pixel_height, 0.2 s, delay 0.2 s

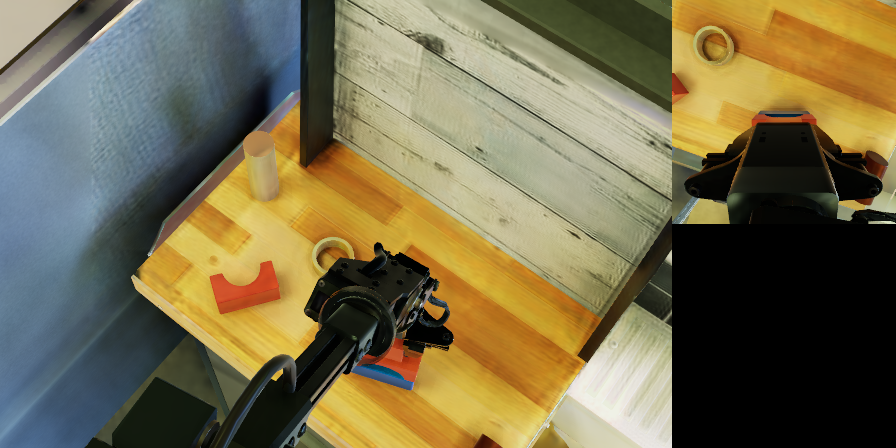R 47 760 276, 5 99 16, 95 0 -30, 29. Camera 843, 0 89 45, 100 0 0

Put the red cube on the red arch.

R389342076498500501523
